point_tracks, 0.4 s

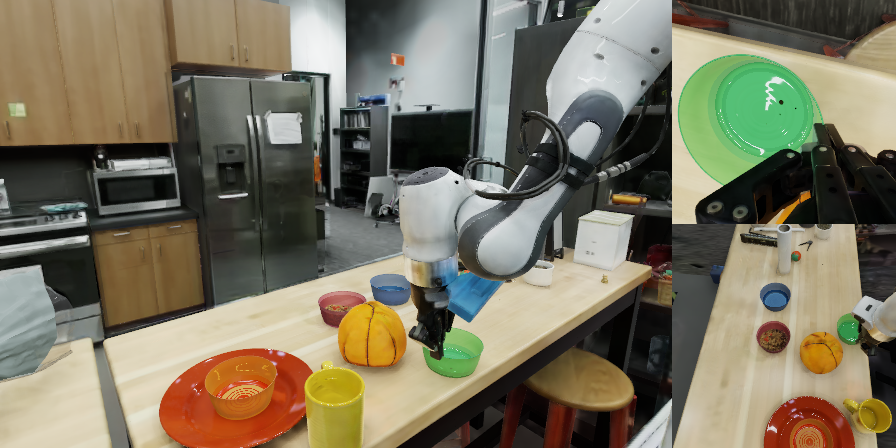R 186 236 724, 16 91 38, -68 38 -63, 4. Camera 463, -2 -97 -24
0: (432.4, 297.2, 0.678)
1: (439.9, 348.0, 0.732)
2: (433.2, 355.6, 0.717)

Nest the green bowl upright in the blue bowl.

0: (433.4, 277.7, 0.669)
1: (440.3, 331.1, 0.721)
2: (434.7, 337.2, 0.709)
